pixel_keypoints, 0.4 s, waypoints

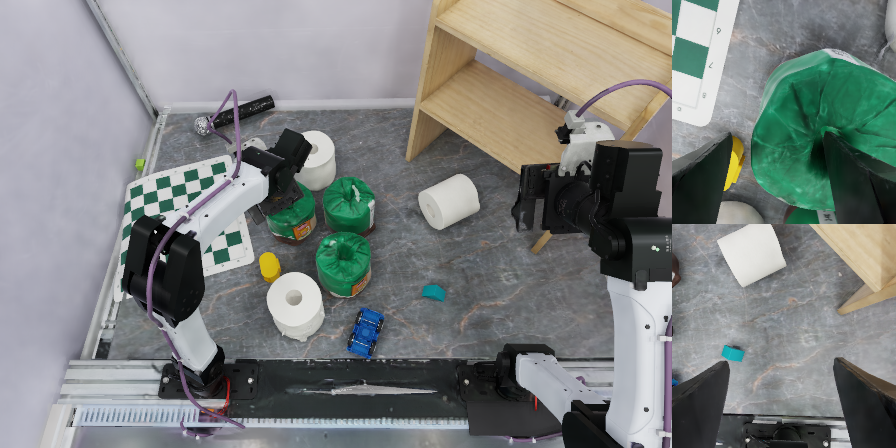R 331 -29 713, -2 -34 94, 100 -7 0, 77. L -142 -38 986, -29 4 96, 81 -52 27, 66. Camera 951, -3 -49 -87

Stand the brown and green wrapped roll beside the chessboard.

R745512500672476500735470500 L445469508454463508418493506
